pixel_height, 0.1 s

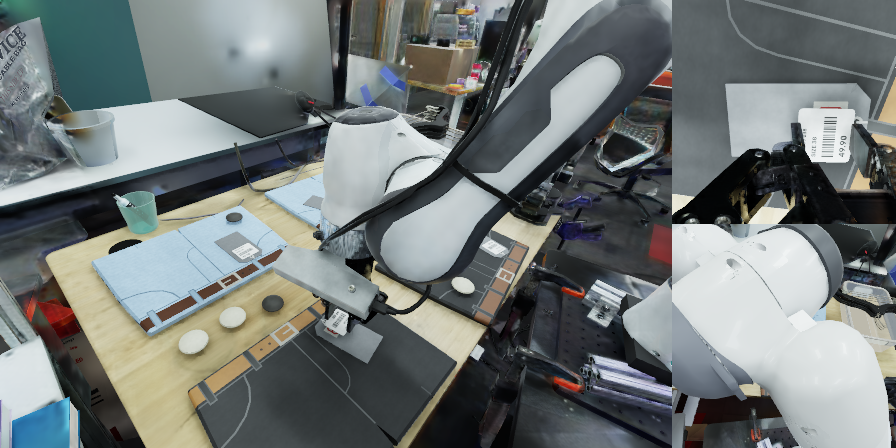R 41 440 368, 0 100 2, -85 0 53, 39. Camera 481, 4 56 83, 100 -7 0

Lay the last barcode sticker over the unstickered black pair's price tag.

R337321033498499500461
